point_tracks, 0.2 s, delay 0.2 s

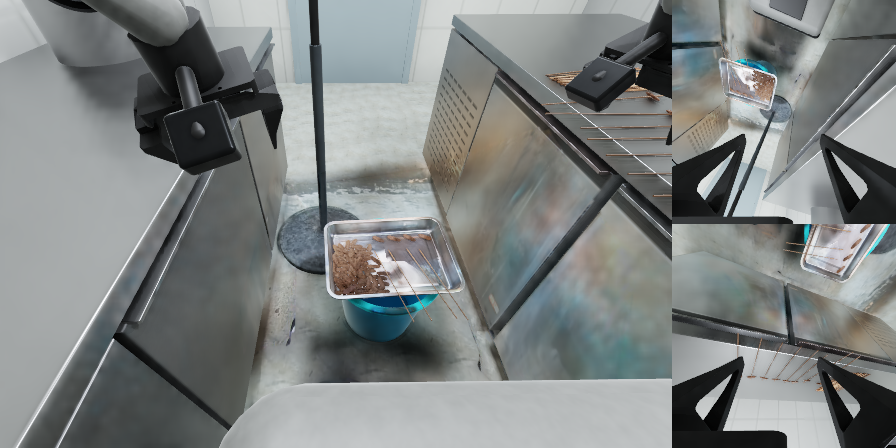R 386 -136 381, 32 58 75, -32 -68 66, 89. L -118 -84 344, 11 52 85, -93 34 -9, 89. Base. Camera 1090, 0 -70 -71
0: (692.0, 13.5, 0.291)
1: (685.0, 138.6, 0.345)
2: (599.7, 100.1, 0.417)
10: (174.9, 43.2, 0.243)
11: (187.2, 166.3, 0.339)
12: (278.5, 136.0, 0.349)
base: (0.000, 0.000, 0.000)

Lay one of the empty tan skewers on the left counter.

0: (692.0, 13.6, 0.291)
1: (684.9, 138.6, 0.345)
2: (599.7, 100.1, 0.417)
10: (174.9, 43.1, 0.243)
11: (187.3, 166.3, 0.339)
12: (278.5, 136.0, 0.349)
base: (0.020, 0.004, 0.000)
